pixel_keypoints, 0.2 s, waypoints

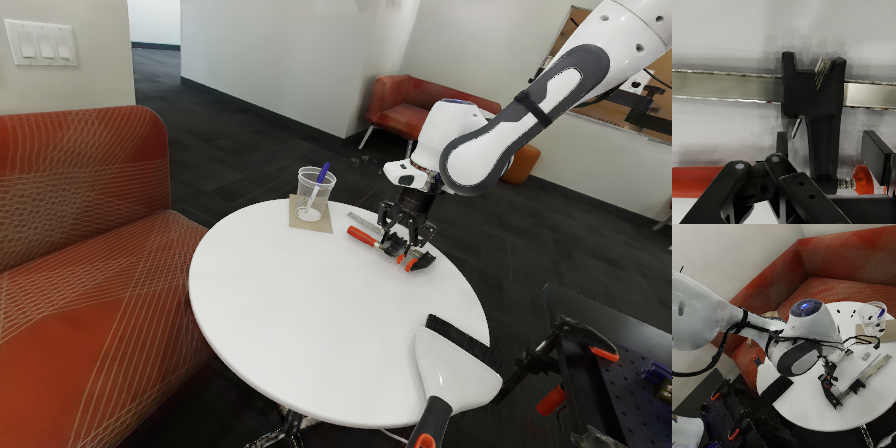R 144 54 787, -25 82 51, 81 47 -36, 57. Camera 424, 25 -82 -51

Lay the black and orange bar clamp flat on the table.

R577470501555530487562536514
